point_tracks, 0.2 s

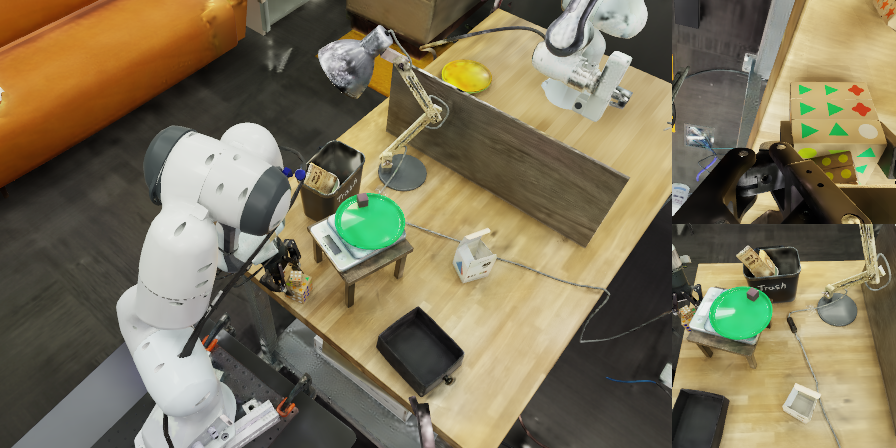R -108 151 1436, 41 68 61, 42 -73 53, 56. Camera 1295, 0 -60 -80
0: (271.5, 252.7, 1.363)
1: (287.2, 294.7, 1.415)
2: (300.7, 271.5, 1.456)

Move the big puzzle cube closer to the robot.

0: (271.7, 253.5, 1.371)
1: (291.1, 289.4, 1.432)
2: (297.4, 278.5, 1.452)
